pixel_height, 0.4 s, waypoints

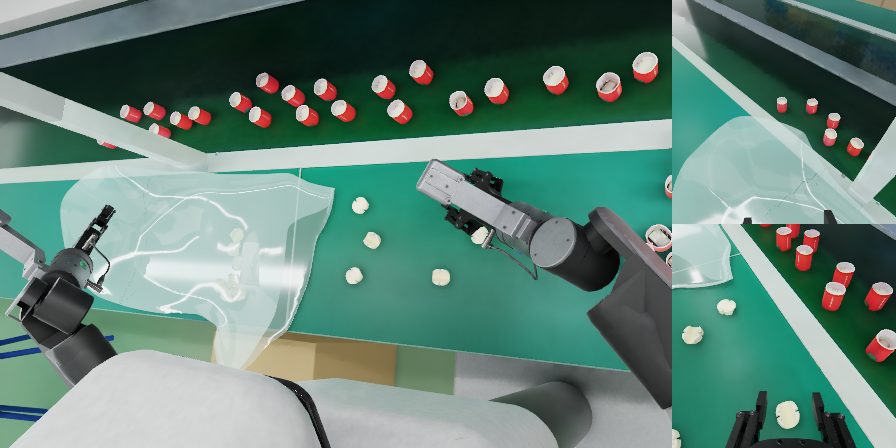R -252 817 218, -65 59 47, 59 0 81, 42. L -858 661 198, -52 64 57, 74 0 67, 70. Camera 866, -48 85 20, 87 49 0

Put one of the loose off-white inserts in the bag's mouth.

R463197034499500500499 L095227205
